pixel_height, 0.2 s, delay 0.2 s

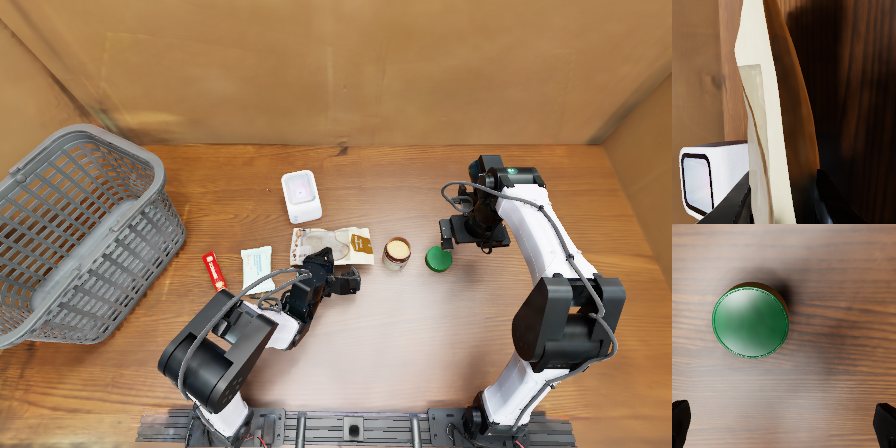R 291 737 337, 0 100 -1, 100 0 2, 92. L -26 806 339, 27 45 85, -1 89 -46, 26. Camera 858, -1 88 47, 100 1 0

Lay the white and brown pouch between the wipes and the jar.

R464245121 L327256050500499500498
